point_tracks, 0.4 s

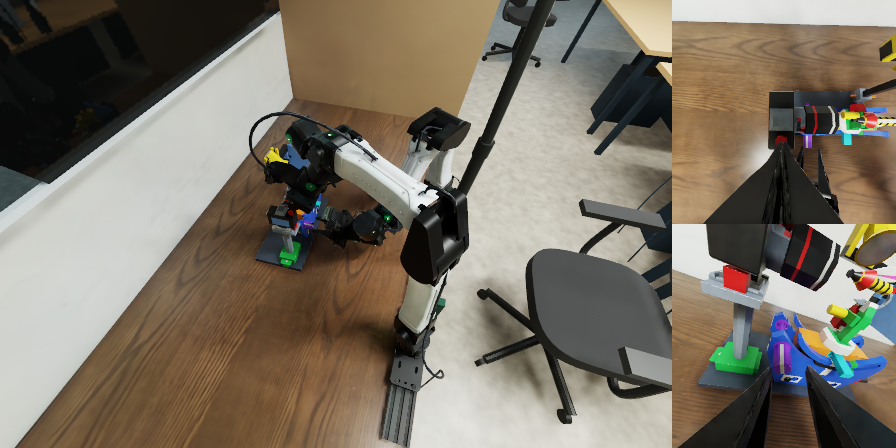R -53 4 855, -90 -15 40, 28 -92 27, 35. L -107 -44 720, -49 44 75, 26 -75 61, 0. Camera 782, 0 -62 -79
0: (355.9, 232.1, 0.807)
1: (315.3, 234.0, 0.847)
2: (320.7, 216.8, 0.862)
10: (313.6, 179.5, 0.629)
11: (294.2, 203.5, 0.726)
12: (291.4, 209.2, 0.714)

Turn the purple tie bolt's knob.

0: (349.9, 231.3, 0.810)
1: (309.8, 234.3, 0.850)
2: (314.8, 217.3, 0.865)
10: (313.6, 179.5, 0.629)
11: (294.2, 203.4, 0.726)
12: (291.4, 209.2, 0.714)
